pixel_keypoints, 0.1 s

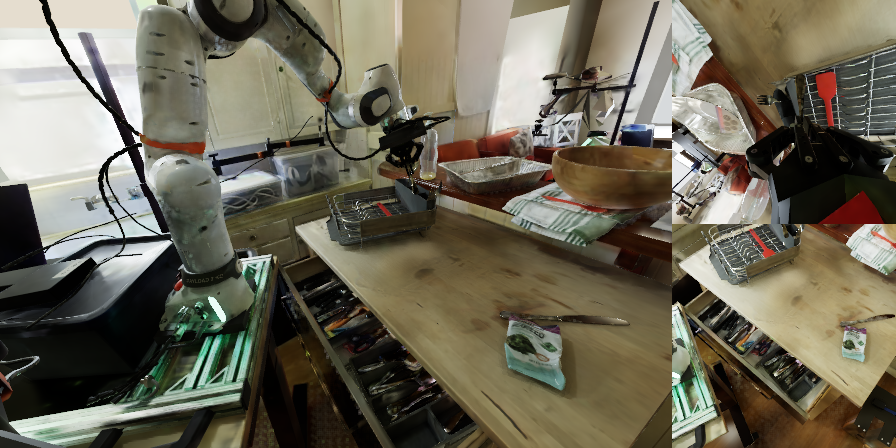R 259 -187 894, 42 73 53, -90 27 34, 8. Camera 500, -11 -90 -43

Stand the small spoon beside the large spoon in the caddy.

R562367582575400597570401597
